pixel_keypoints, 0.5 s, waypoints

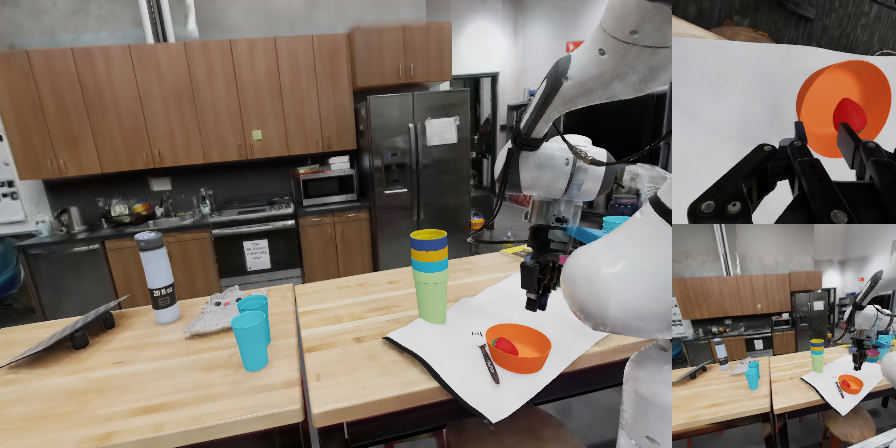R 418 169 711, -14 99 8, -83 -7 -56, 34. Camera 479, -10 -97 -24

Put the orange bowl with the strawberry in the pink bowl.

R708575516704655518689659514
